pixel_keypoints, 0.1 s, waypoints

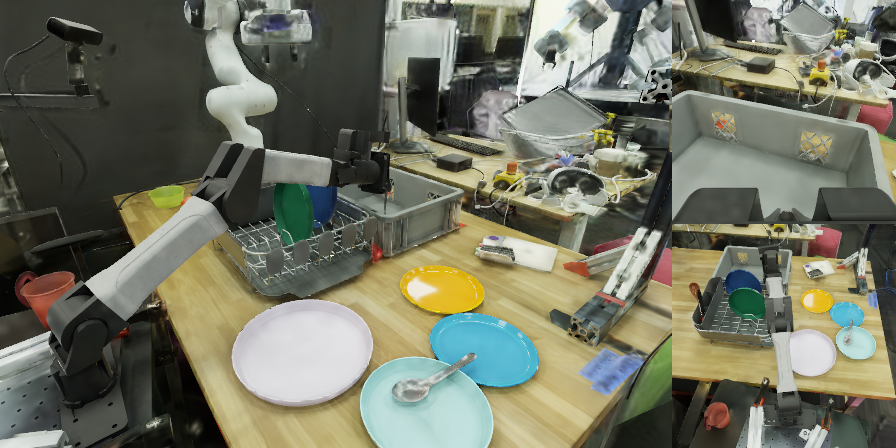R 135 -94 989, 61 -11 78, 78 20 -59, 8. Camera 487, -4 -90 -42

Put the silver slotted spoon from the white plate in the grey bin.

R526453502548451501554452506
